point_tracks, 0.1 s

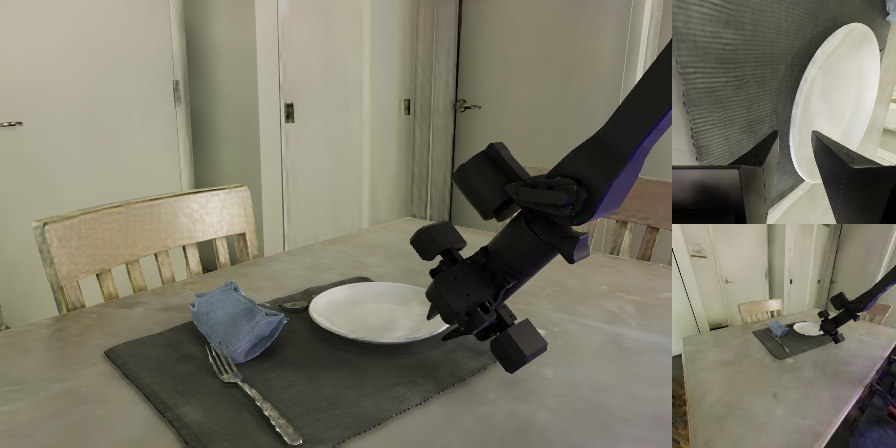R 131 122 669, -42 63 65, -52 -75 40, 27. Camera 320, 0 -97 -24
0: (503.0, 266.7, 0.591)
1: (454.0, 339.8, 0.659)
2: (431.2, 308.2, 0.678)

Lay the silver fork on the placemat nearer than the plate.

0: (502.4, 257.7, 0.584)
1: (454.5, 333.9, 0.652)
2: (432.8, 301.7, 0.673)
